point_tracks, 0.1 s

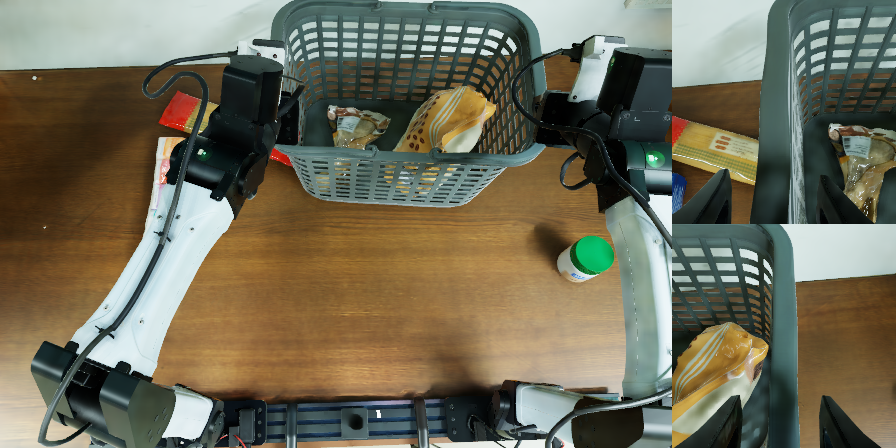R 311 -169 682, 3 -50 87, 100 5 0, 42. L -103 -187 710, 4 -55 83, 100 5 -1, 41. Camera 894, -1 -36 -93
0: (589.8, 133.9, 0.578)
1: (531.8, 104.5, 0.682)
2: (575.0, 106.7, 0.682)
10: (251.8, 129.7, 0.610)
11: (287.2, 99.3, 0.709)
12: (246.2, 97.5, 0.710)

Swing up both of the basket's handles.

0: (584.9, 136.1, 0.588)
1: (528.6, 109.7, 0.694)
2: (570.7, 111.6, 0.694)
10: (251.0, 131.1, 0.615)
11: (286.5, 101.4, 0.715)
12: (246.2, 99.9, 0.716)
